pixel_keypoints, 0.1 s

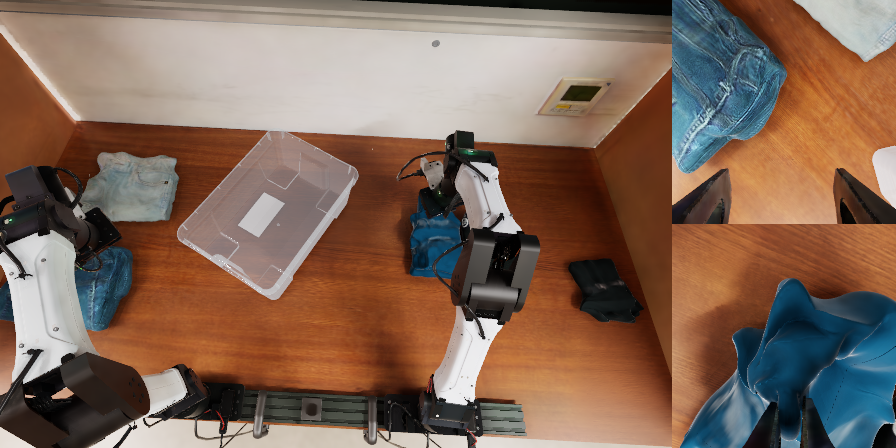R 244 -38 919, -6 31 95, 94 -31 16, 9. L -465 36 714, -29 14 95, 74 -60 31, 51. Camera 893, 2 -45 -89

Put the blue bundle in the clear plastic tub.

R610453482590485484596481483 L241518500280512499249543501
